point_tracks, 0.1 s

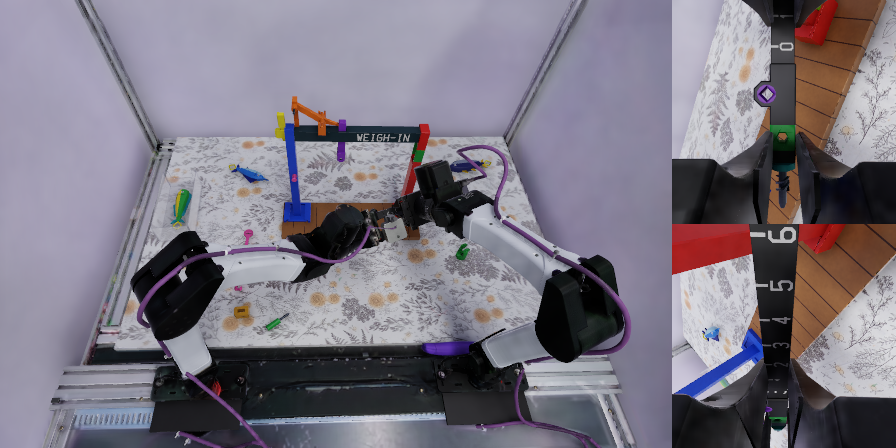R 153 -39 926, -12 -13 98, 34 93 17, 16. L 65 -4 912, 58 -34 74, 34 93 16, 18. Camera 899, 2 -57 -82
0: (415.9, 213.0, 0.808)
1: (397.3, 200.9, 0.923)
2: (402.0, 214.8, 0.929)
10: (333.8, 241.1, 0.823)
11: (365.8, 229.6, 0.915)
12: (360.6, 214.8, 0.909)

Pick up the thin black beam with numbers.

0: (415.9, 213.0, 0.808)
1: (398.3, 204.0, 0.924)
2: (400.9, 211.7, 0.927)
10: (333.8, 241.1, 0.823)
11: (366.7, 232.1, 0.916)
12: (359.7, 212.2, 0.908)
